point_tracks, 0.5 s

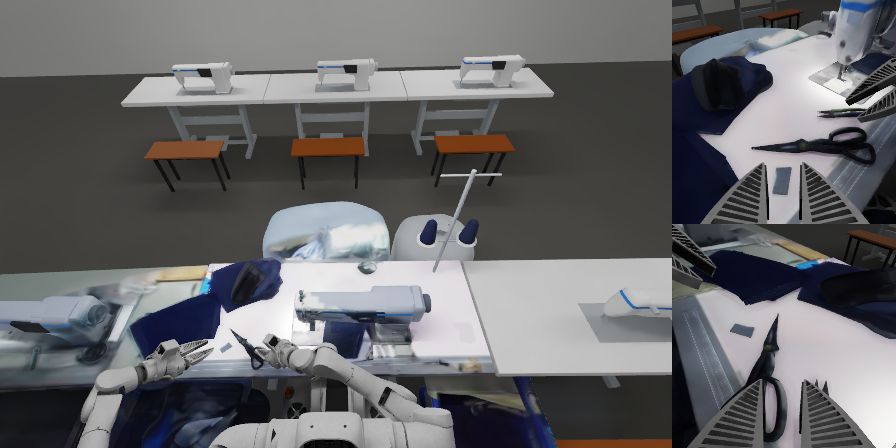R -292 494 1235, -62 14 78, 54 -65 54, 37. L -503 480 1193, 53 -2 85, 74 49 -45, 33. Camera 1319, -2 -66 -75
0: (277.6, 351.4, 1.142)
1: (259.0, 352.1, 1.220)
2: (268.4, 339.9, 1.251)
10: (177.6, 358.9, 1.091)
11: (211.1, 351.5, 1.181)
12: (203.6, 342.3, 1.205)

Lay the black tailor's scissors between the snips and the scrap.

0: (285.4, 355.5, 1.108)
1: (259.9, 358.3, 1.167)
2: (274.5, 337.9, 1.218)
10: (177.6, 358.8, 1.091)
11: (211.2, 351.7, 1.181)
12: (203.4, 342.2, 1.205)
